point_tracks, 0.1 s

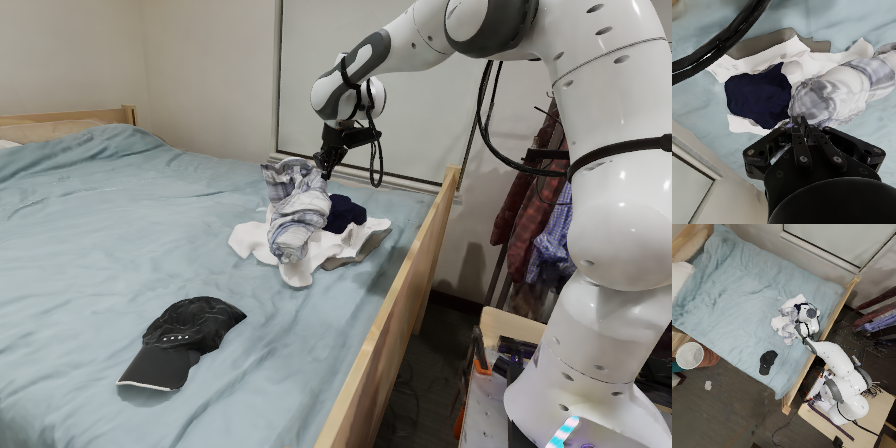R -30 -146 1056, -22 77 59, -65 34 -68, 9. Camera 661, 9 -91 -41
0: (334.5, 139.1, 0.984)
1: (329.2, 174.4, 1.066)
2: (322.7, 176.8, 1.046)

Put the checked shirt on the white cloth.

0: (334.4, 149.7, 1.039)
1: (328.2, 182.7, 1.118)
2: (324.0, 184.5, 1.104)
